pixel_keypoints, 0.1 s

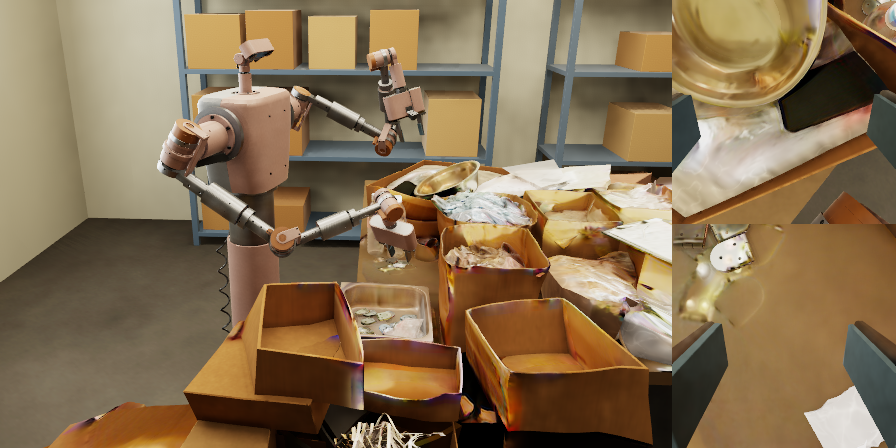R 210 101 1967, 26 63 73, 82 26 -51, 54. L 275 -322 2188, 27 93 26, -87 35 -35, 78. Camera 868, 0 -94 -34

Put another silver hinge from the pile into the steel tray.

R560509533556537531574543537 L567320500
